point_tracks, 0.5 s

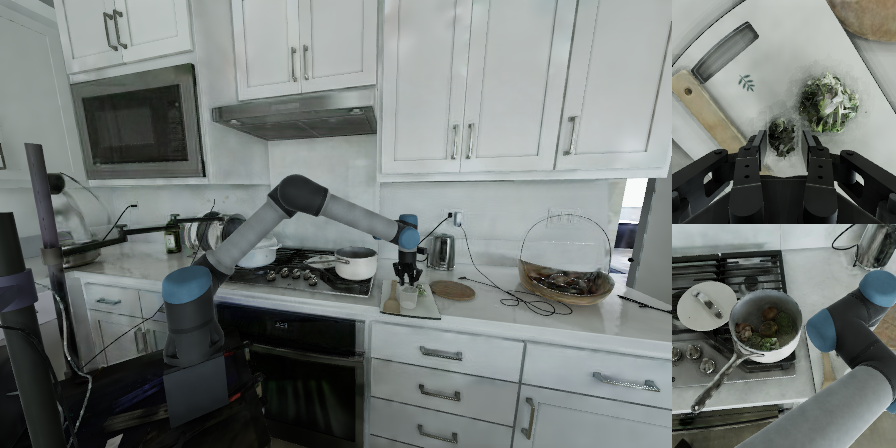R 305 261 981, 2 99 16, 62 12 -77, 33. Camera 465, -1 -99 -16
0: (407.3, 257.6, 0.962)
1: (401.2, 282.3, 1.002)
2: (411.8, 286.3, 0.961)

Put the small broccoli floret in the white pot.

0: (406.9, 261.2, 0.964)
1: (400.8, 285.7, 1.004)
2: (411.3, 289.8, 0.963)
